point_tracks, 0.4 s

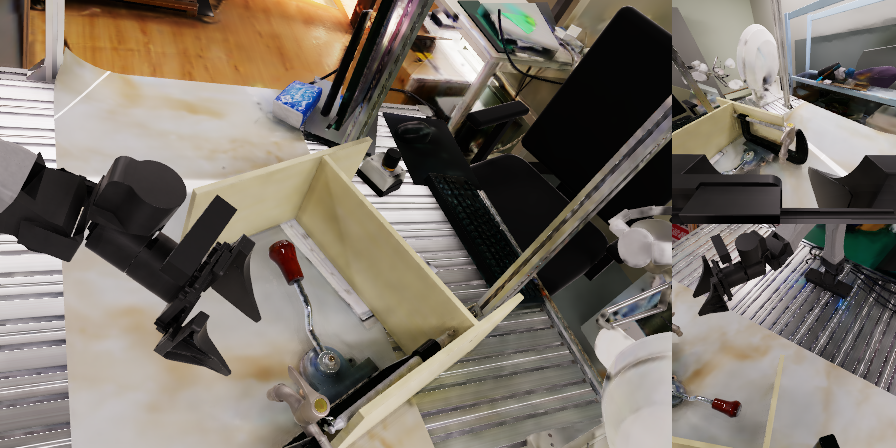R -115 135 652, 77 60 21, -35 67 -65, 73. Camera 765, 34 -65 -68
0: (149.5, 280.4, 0.627)
1: (254.5, 309.6, 0.683)
2: (217.1, 375.0, 0.622)

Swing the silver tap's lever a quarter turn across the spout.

0: (172.2, 289.5, 0.632)
1: (274.1, 322.8, 0.684)
2: (234.6, 387.0, 0.622)
